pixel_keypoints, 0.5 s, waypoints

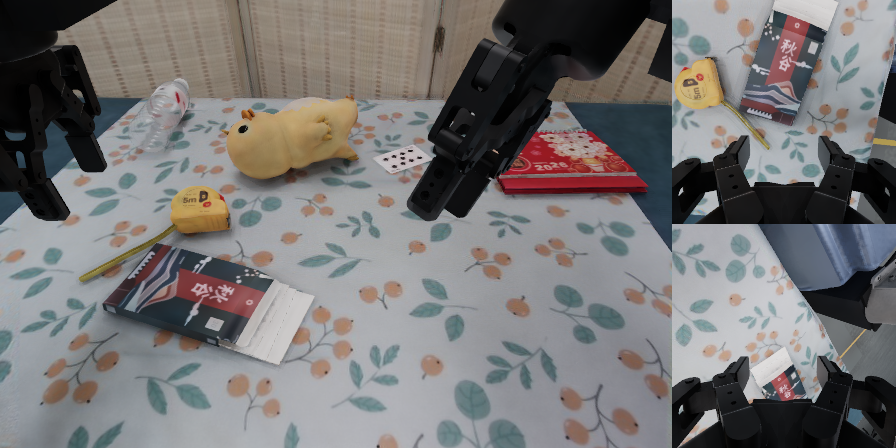R 81 -19 281, -46 82 35, -56 4 -83, 61. L -228 -38 333, 0 75 66, 1 66 -75, 61. Camera 357, -1 -75 -66

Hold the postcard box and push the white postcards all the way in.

R626355659543541581491511648 L217305682257518663290448622
